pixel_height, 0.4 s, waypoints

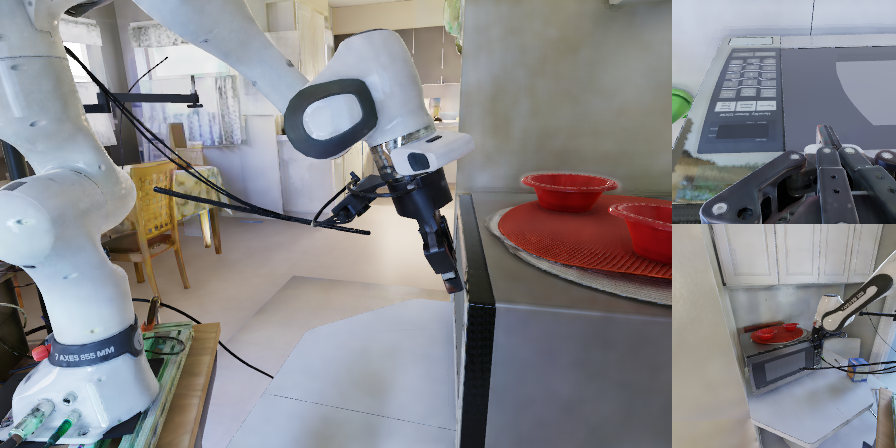R 157 246 517, 34 94 -8, 26 -1 97, 0. Camera 514, -1 29 96, 100 3 0

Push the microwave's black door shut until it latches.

R465286266500499501500
